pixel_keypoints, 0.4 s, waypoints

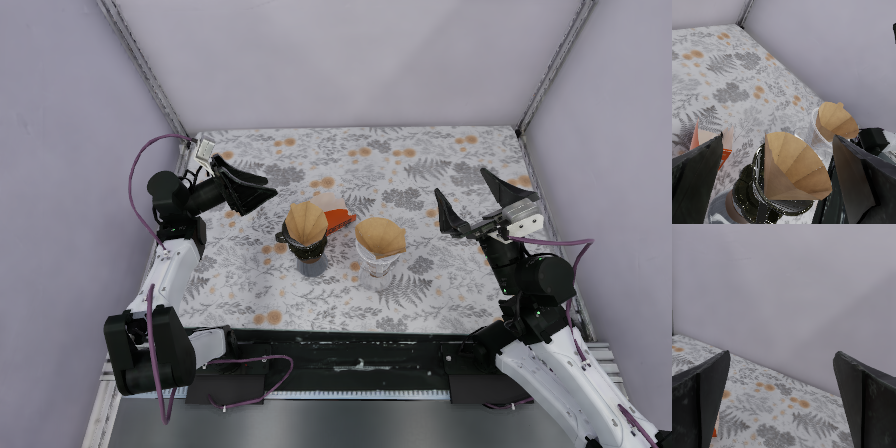R 227 -68 648, -42 -91 3, 91 -42 -2, 86. L -152 -86 789, 87 -47 16, 36 38 -85, 86. Camera 947, -4 -50 -86

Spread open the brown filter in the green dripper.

R656535499599462498657423497 L379479498435453494425430502
